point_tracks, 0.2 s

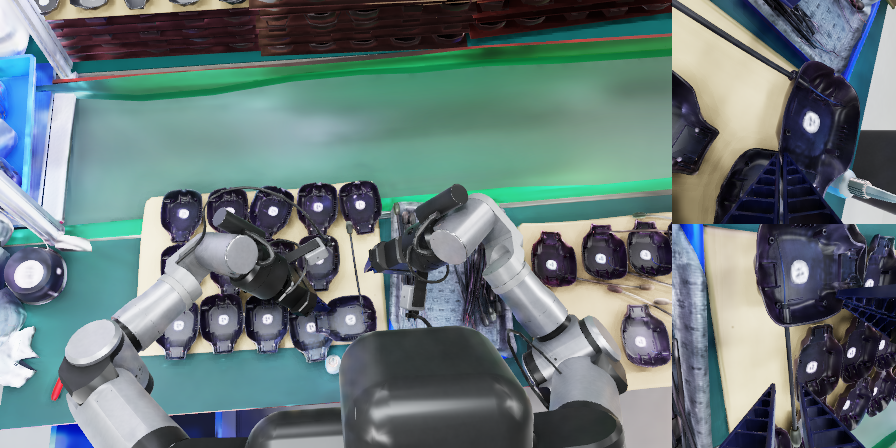R 72 94 1149, -47 38 79, -88 -10 -47, 21. L -20 168 1165, 66 40 63, 41 51 -75, 5. Camera 1223, 0 -35 -94
0: (405.8, 249.9, 1.054)
1: (380.3, 271.3, 1.159)
2: (363.2, 270.1, 1.140)
10: (283.4, 287.3, 1.089)
11: (328.5, 310.4, 1.156)
12: (323.6, 302.8, 1.175)

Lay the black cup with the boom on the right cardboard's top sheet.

0: (412.0, 275.2, 1.043)
1: (386.0, 296.7, 1.146)
2: (368.1, 294.9, 1.126)
10: (283.5, 287.4, 1.090)
11: (328.0, 309.7, 1.158)
12: (324.1, 303.6, 1.173)
